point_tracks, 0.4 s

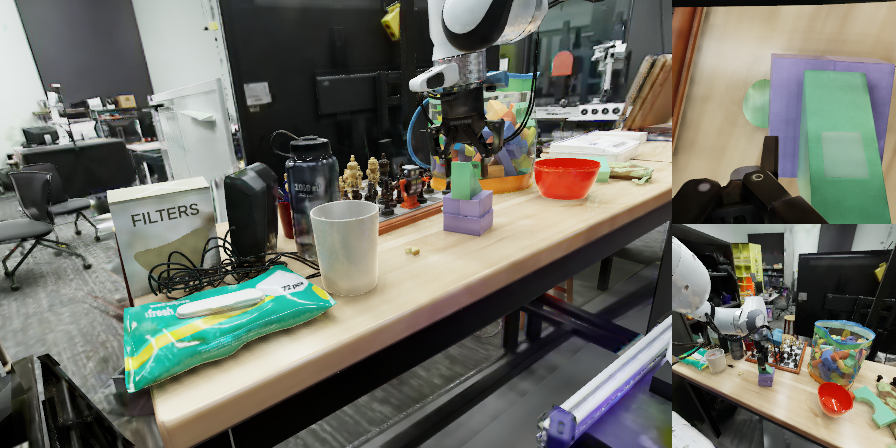R 255 -99 718, 18 91 36, 78 8 -61, 65. Camera 271, -8 -94 -32
0: (462.6, 110.5, 0.675)
1: (445.2, 173.4, 0.744)
2: (488.9, 173.3, 0.692)

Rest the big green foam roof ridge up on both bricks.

0: (454.8, 122.4, 0.634)
1: (445.3, 174.0, 0.736)
2: (489.5, 176.0, 0.682)
